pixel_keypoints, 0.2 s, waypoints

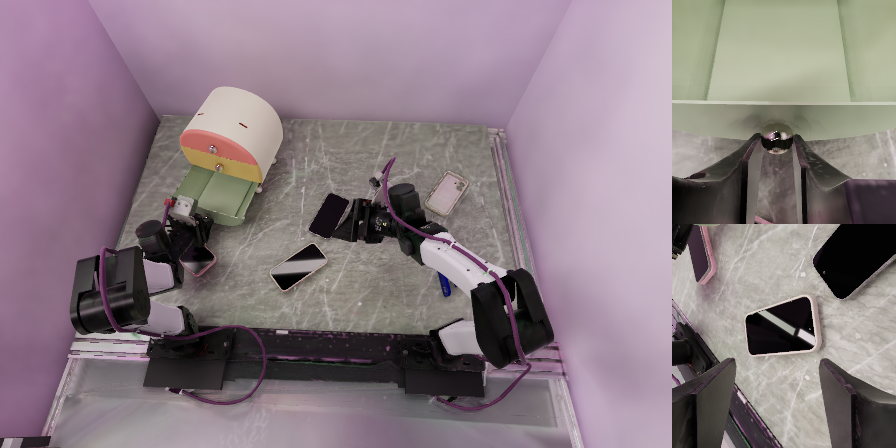R 23 20 944, -76 -13 63, 64 4 77, 64. L -355 -13 1036, 30 -67 68, 95 27 -14, 22. Camera 974, 1 -47 -88

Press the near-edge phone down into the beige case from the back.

R550522501497512497520513503 L346540500376495501366491499
